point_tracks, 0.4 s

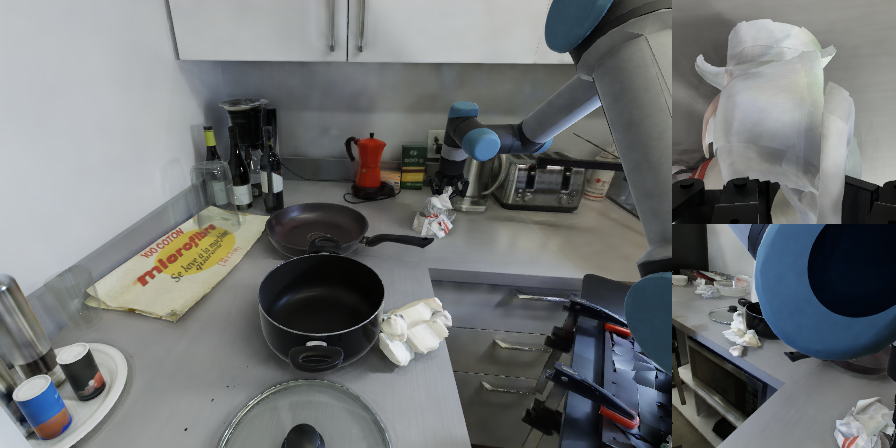R 353 -82 1058, 2 79 62, 99 8 -14, 0. Camera 504, 1 -89 -45
0: (451.6, 165.7, 0.984)
1: (441.1, 198.5, 1.059)
2: (447.5, 199.0, 1.056)

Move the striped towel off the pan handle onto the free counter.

0: (452.0, 172.1, 0.991)
1: (441.7, 204.0, 1.068)
2: (448.0, 204.4, 1.065)
